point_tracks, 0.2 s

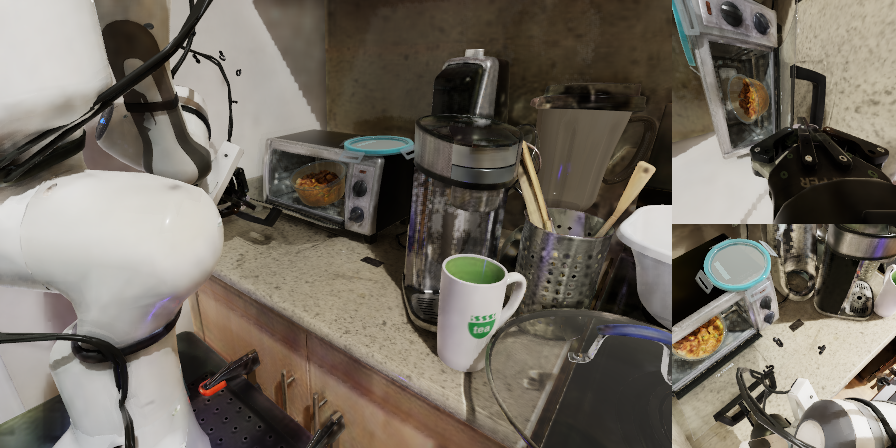R -202 -42 886, 52 36 78, -41 90 -15, 0. Camera 410, -1 -92 -39
0: (209.9, 183.1, 0.793)
1: (251.5, 201.9, 0.888)
2: (247.7, 209.7, 0.885)

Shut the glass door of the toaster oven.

0: (225.0, 150.1, 0.800)
1: (261.0, 178.8, 0.894)
2: (256.5, 185.7, 0.889)
